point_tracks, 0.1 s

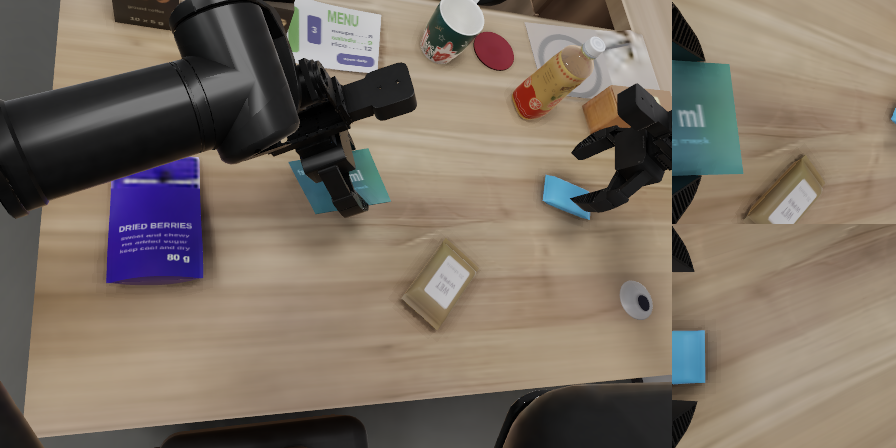R 399 -72 875, -57 27 78, 25 -84 48, 94. L 27 -60 725, 35 31 88, 18 90 -39, 88. Camera 724, 29 -32 -90
0: (639.6, 155.8, 0.782)
1: (566.6, 209.5, 0.848)
2: (568.7, 156.1, 0.903)
10: (324.1, 143.5, 0.619)
11: (362.8, 215.7, 0.704)
12: (348.0, 149.6, 0.746)

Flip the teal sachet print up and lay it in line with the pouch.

0: (644.4, 163.6, 0.808)
1: (581.4, 218.3, 0.889)
2: (584.7, 164.5, 0.936)
10: (344.3, 162.6, 0.635)
11: (359.1, 227.7, 0.732)
12: (350.4, 169.4, 0.764)
